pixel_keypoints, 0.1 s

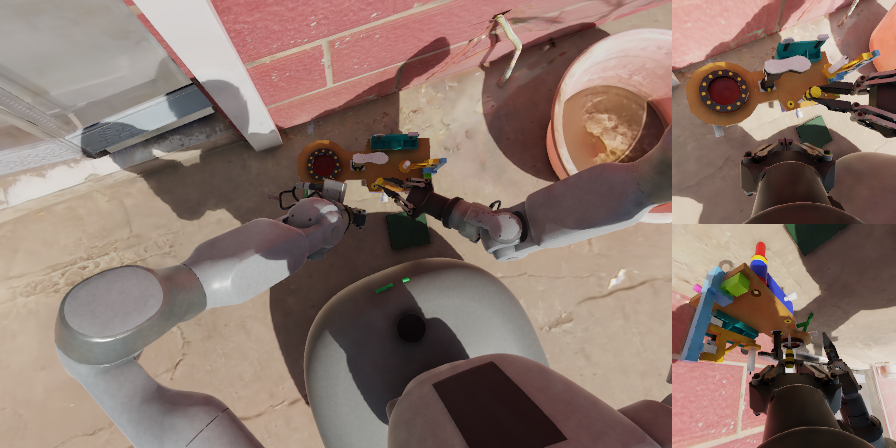R 105 -95 938, -77 -39 51, -48 87 -5, 16. L 52 -30 992, 30 -11 95, 94 22 -27, 0. Camera 1142, 0 -5 -100

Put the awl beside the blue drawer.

R588466508546432507541444508 L505488501523483501515481501
